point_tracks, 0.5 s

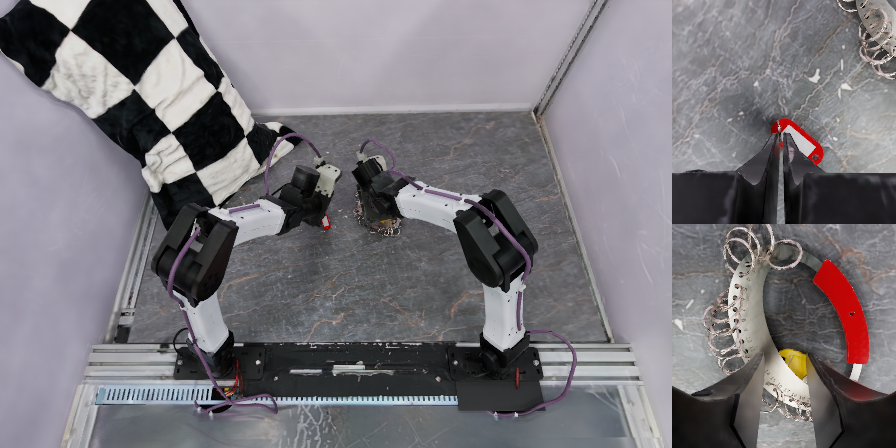R 106 -28 1075, -5 -6 100, 97 -24 3, 32. L -38 -29 1075, 40 -15 91, 84 47 -29, 2. Camera 956, -3 -48 -88
0: (384.0, 215.4, 0.955)
1: (366.8, 215.8, 1.074)
2: (385.9, 211.2, 1.076)
10: (300.0, 219.4, 0.966)
11: (325.1, 214.8, 1.072)
12: (318.3, 211.0, 1.078)

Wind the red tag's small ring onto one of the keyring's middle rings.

0: (384.8, 210.1, 0.940)
1: (364.7, 208.1, 1.057)
2: (384.1, 204.0, 1.061)
10: (300.6, 219.4, 0.966)
11: (325.7, 214.6, 1.072)
12: (319.4, 211.1, 1.077)
